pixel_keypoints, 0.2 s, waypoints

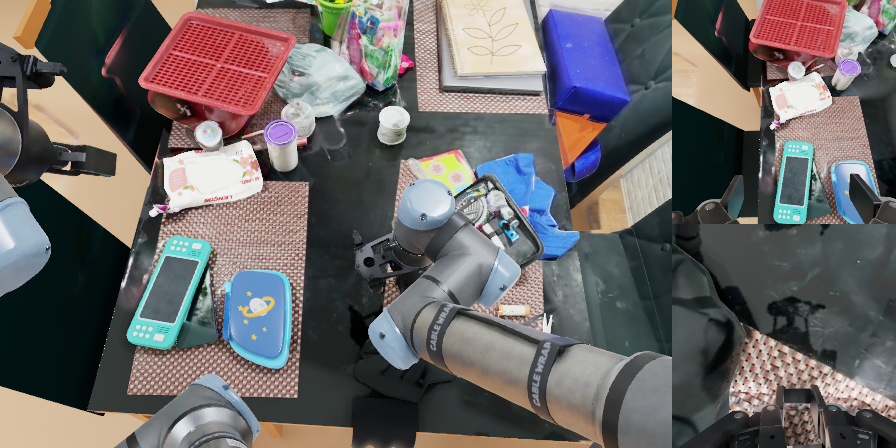R 127 118 1027, 0 48 88, -33 -83 45, 25. L -331 -72 689, 4 3 100, 100 6 -4, 88. Camera 978, 0 -48 -88

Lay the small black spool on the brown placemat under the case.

R574556502569602507565589496
